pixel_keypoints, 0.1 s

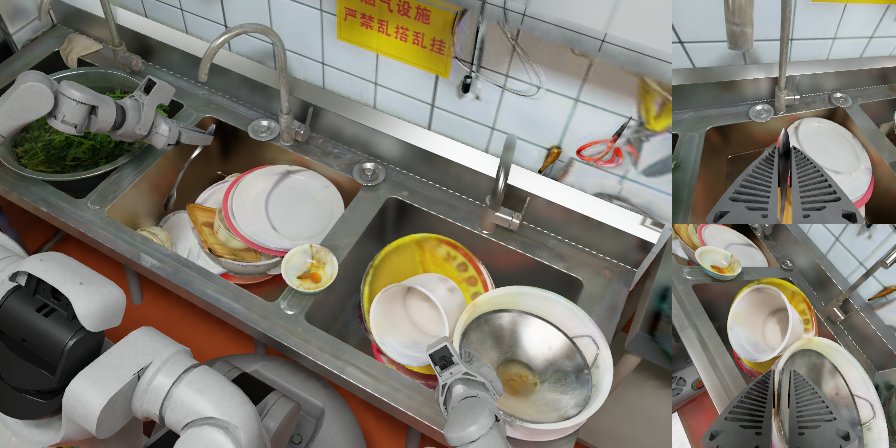R 220 243 1120, 12 -10 99, 84 -52 -15, 20. L -298 -197 1425, 54 5 84, 70 52 -48, 14. Camera 1418, 1 -61 -79

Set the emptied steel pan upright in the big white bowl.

R628740495611714496633696495 L329357500372374502367368497
